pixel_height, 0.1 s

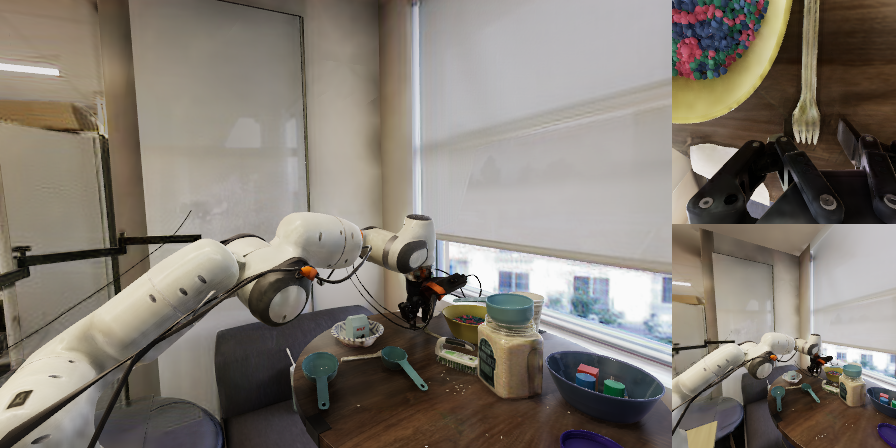R 244 383 973, 6 96 29, -86 20 -48, 46. Camera 407, 0 8 100, 100 2 0

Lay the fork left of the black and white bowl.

R420323021501500497499
